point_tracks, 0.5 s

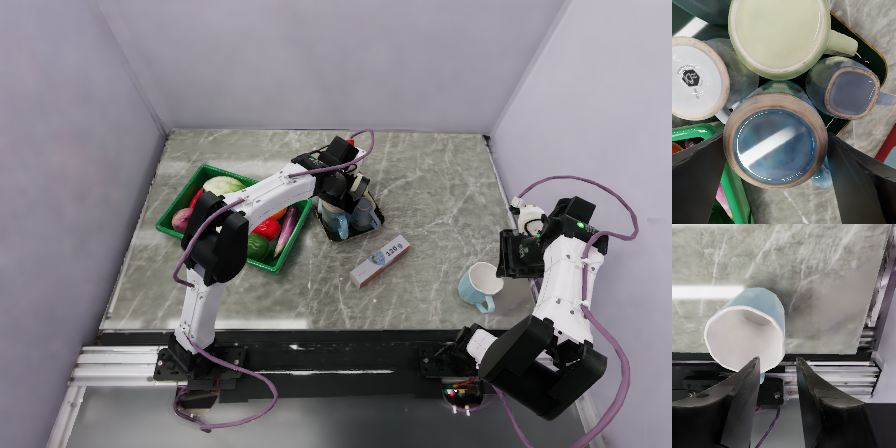R 400 108 777, -4 18 98, 100 1 4, 36. L 6 -68 920, 26 2 96, 85 47 -24, 88. Camera 863, 2 -51 -86
0: (540.1, 267.8, 0.659)
1: (495.5, 270.3, 0.776)
2: (518.9, 270.5, 0.778)
10: (325.4, 194.9, 0.804)
11: (355.1, 208.4, 0.907)
12: (321.8, 190.9, 0.933)

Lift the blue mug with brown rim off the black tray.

0: (541.7, 265.7, 0.656)
1: (497.0, 267.2, 0.773)
2: (520.8, 267.4, 0.775)
